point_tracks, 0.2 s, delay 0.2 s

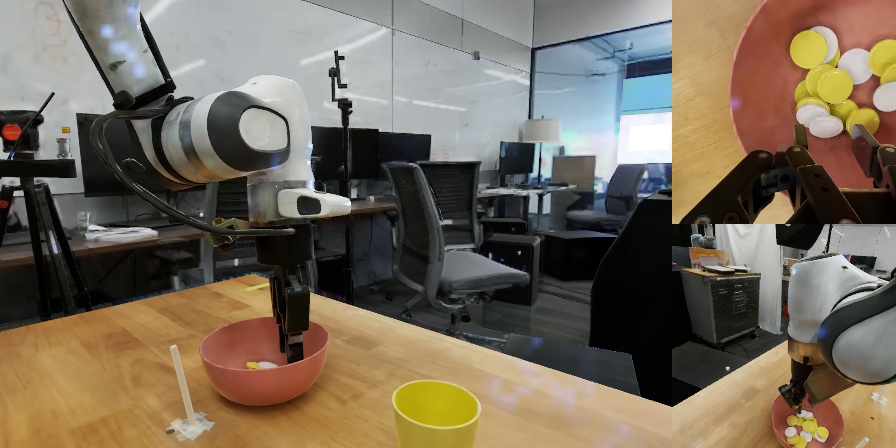R -59 164 555, 6 100 2, -31 0 95, 40. Camera 296, -2 -99 -14
0: (285.4, 257.7, 0.553)
1: (296.4, 355.1, 0.527)
2: (286.8, 342.3, 0.584)

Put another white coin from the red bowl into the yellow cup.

0: (290.2, 276.4, 0.561)
1: (299.4, 373.6, 0.533)
2: (291.3, 359.3, 0.591)
